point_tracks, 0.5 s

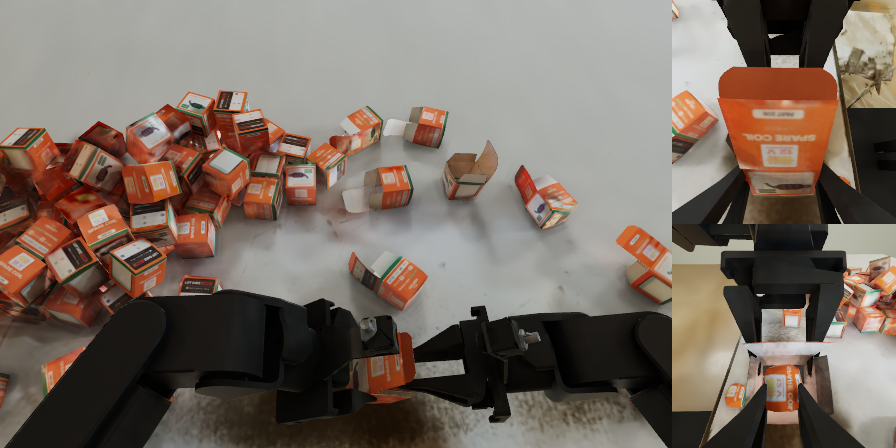R 71 153 432, -97 15 17, -4 -85 53, 22. L 28 157 438, 67 37 64, 4 85 -53, 47. Camera 579, 4 -53 -84
0: (526.1, 360.4, 0.412)
1: (407.0, 392.9, 0.421)
2: (401.9, 351.3, 0.443)
10: (275.7, 353.2, 0.362)
11: (365.4, 407.8, 0.421)
12: (360.9, 341.5, 0.456)

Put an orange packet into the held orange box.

0: (523.3, 357.2, 0.410)
1: (403.6, 387.3, 0.421)
2: (399.1, 351.5, 0.439)
10: (275.7, 353.1, 0.362)
11: (365.4, 404.4, 0.422)
12: (361.4, 344.4, 0.455)
